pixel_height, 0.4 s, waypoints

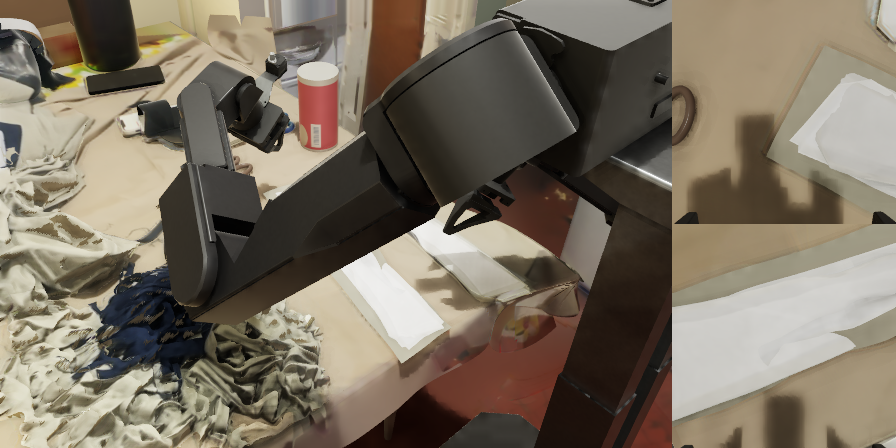R 157 587 739, -57 82 -6, -16 -4 99, 58. L -121 578 930, 19 82 54, 84 15 -52, 59. Camera 735, 0 63 77, 100 0 0

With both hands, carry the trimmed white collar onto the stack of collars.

R450234146503477491471 L264137147487513496470
